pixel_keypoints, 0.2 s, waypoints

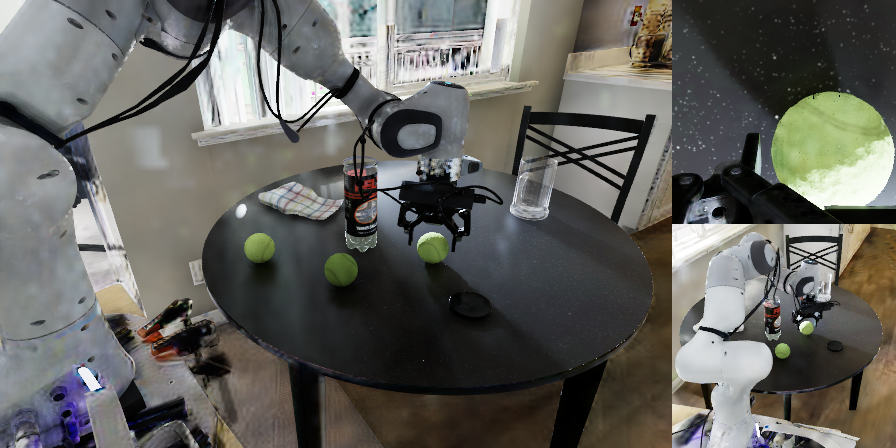R 211 51 876, 3 88 47, -94 -14 32, 88. Camera 490, -4 -89 -46

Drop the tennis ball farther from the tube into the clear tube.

R601467506620546507574535504
